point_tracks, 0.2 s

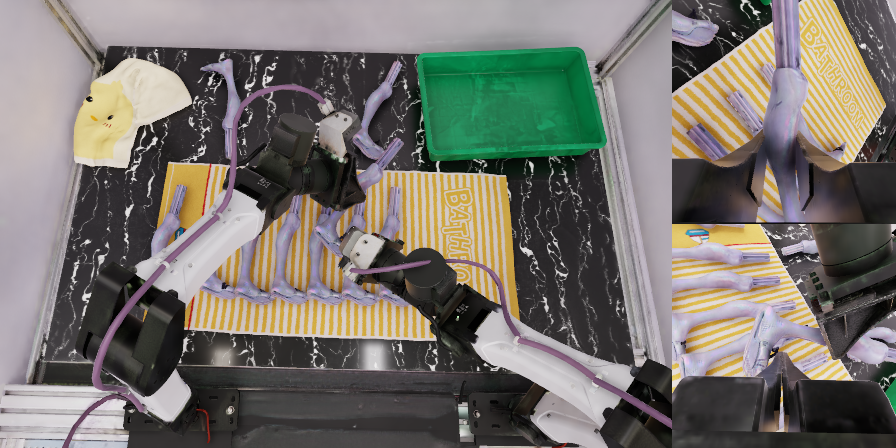R 22 23 793, -75 -49 45, 51 -86 -9, 0. L 35 -59 842, 75 -12 65, 63 44 -64, 26. Camera 911, 1 -31 -95
0: (406.6, 275.8, 0.739)
1: (346.0, 242.5, 0.794)
2: (352.0, 232.4, 0.792)
10: (302.6, 196.9, 0.764)
11: (364.1, 196.3, 0.828)
12: (347.4, 186.3, 0.857)

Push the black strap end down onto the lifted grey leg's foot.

0: (399.1, 276.2, 0.737)
1: (338.9, 241.7, 0.790)
2: (345.1, 231.7, 0.789)
10: (302.5, 196.2, 0.763)
11: (359.4, 192.6, 0.835)
12: (352.1, 188.2, 0.847)
